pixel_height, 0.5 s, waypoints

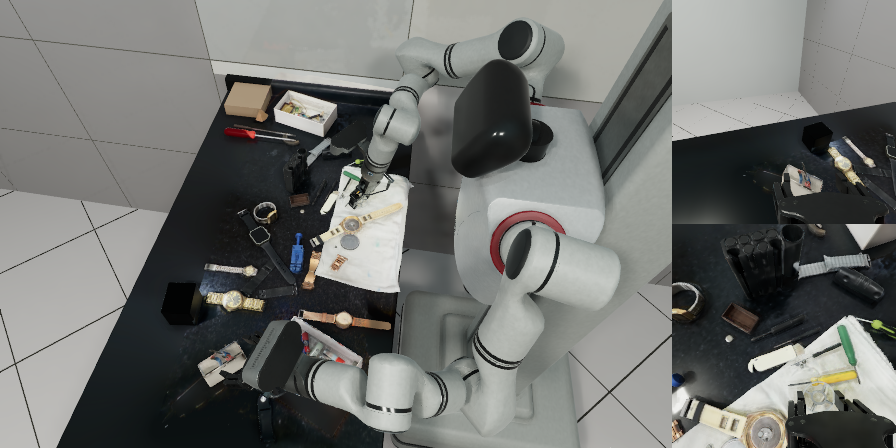R 66 944 751, -15 97 19, 71 -3 70, 42. L -166 781 273, -71 60 36, 45 -1 89, 63. Camera 966, 0 82 58, 100 0 0

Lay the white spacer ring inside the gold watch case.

R361198049496496496496
